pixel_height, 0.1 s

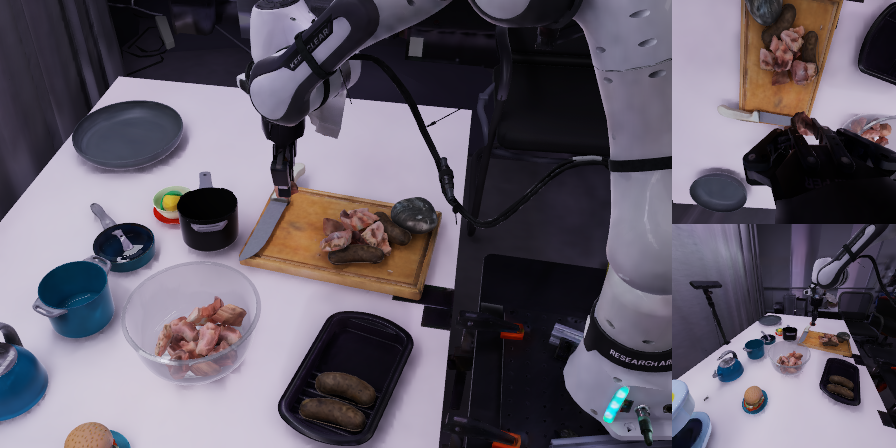R -90 806 1023, -1 100 0, -10 0 -100, 32. Camera 970, 0 66 75, 100 0 0

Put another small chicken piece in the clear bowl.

R289184170500501498468
